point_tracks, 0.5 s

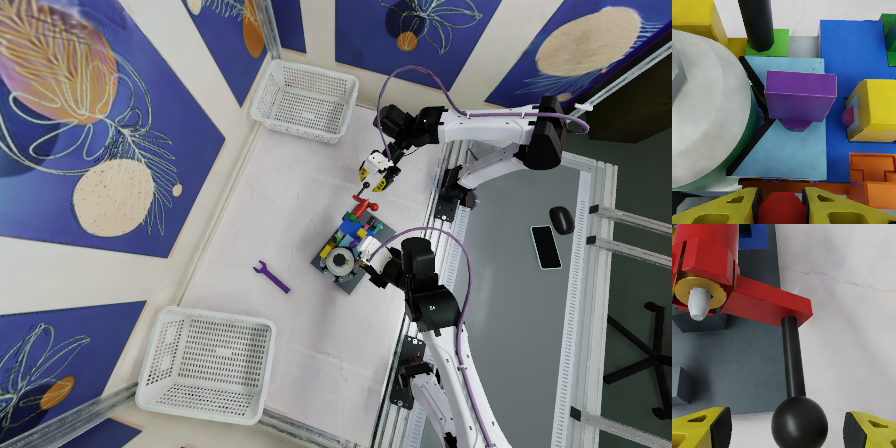R 103 -124 752, -55 70 45, -72 -67 17, 43. L 80 86 652, -54 -25 80, 58 -80 15, 17. Camera 847, -1 -23 -97
0: (394.7, 151.5, 0.698)
1: (376.8, 190.6, 0.747)
2: (361.5, 177.4, 0.757)
10: (399.5, 274.4, 0.556)
11: (369.7, 250.3, 0.655)
12: (362.0, 261.5, 0.649)

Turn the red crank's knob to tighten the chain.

0: (392.4, 152.7, 0.702)
1: (374.1, 191.1, 0.753)
2: (359.1, 177.3, 0.763)
10: (398.8, 277.5, 0.555)
11: (366.7, 256.3, 0.652)
12: (362.6, 262.5, 0.649)
